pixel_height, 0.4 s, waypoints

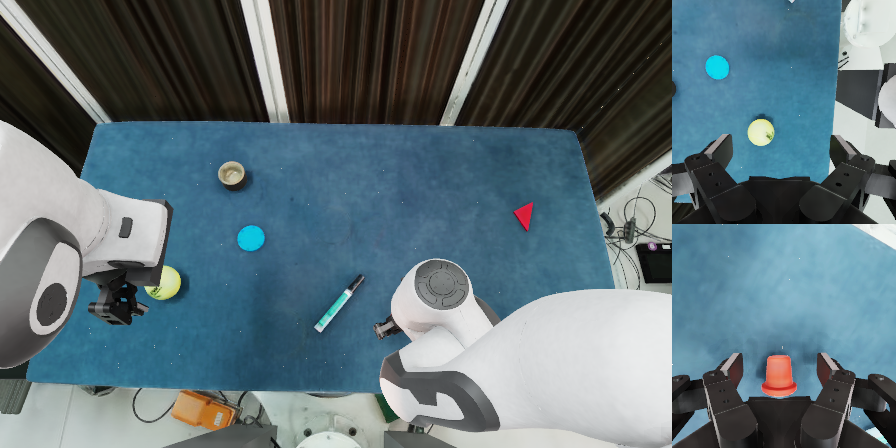R 132 873 128, -1 100 0, -90 -1 -43, 65. L -263 581 149, 1 100 -1, -3 -1 -100, 85. Camera 897, 0 93 36, 100 0 0

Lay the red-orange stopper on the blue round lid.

R403321024500500499501
